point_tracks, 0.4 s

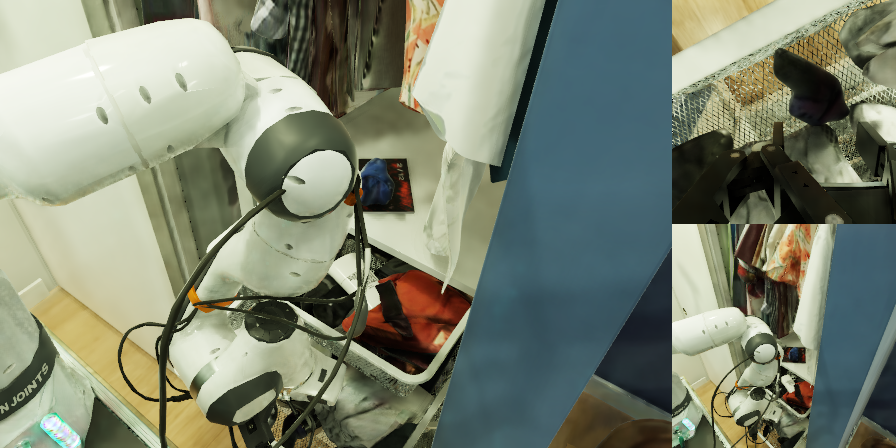R -59 338 1021, 9 61 79, -47 -67 58, 56. Camera 653, 0 -71 -70
0: (293.3, 386.5, 0.926)
1: (312.7, 430.9, 0.999)
2: (294.3, 394.5, 1.043)

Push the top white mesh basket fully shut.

0: (284.4, 356.3, 0.850)
1: (307.9, 405.6, 0.923)
2: (284.5, 369.9, 0.965)
